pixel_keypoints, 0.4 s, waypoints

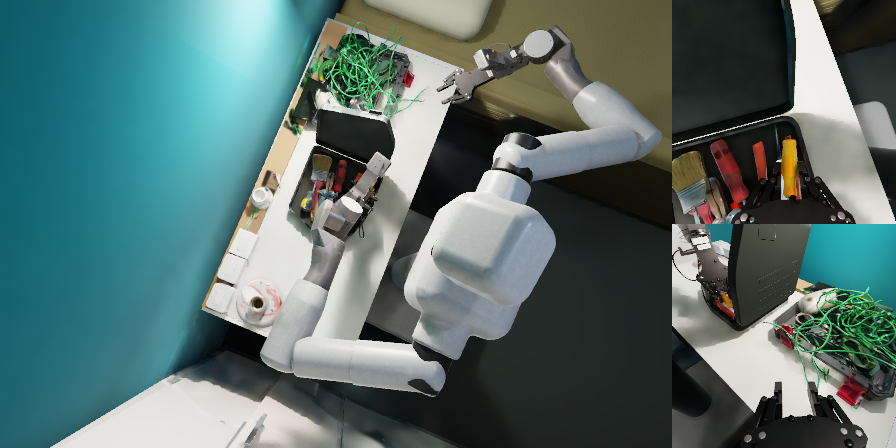R 296 -354 1311, -82 35 46, -33 -94 11, 30. L 88 -100 1343, 31 -31 90, 81 59 -8, 18. Camera 1397, 0 -12 -99

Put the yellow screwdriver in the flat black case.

R649276500610318500605298500 L481433505498420505492414504
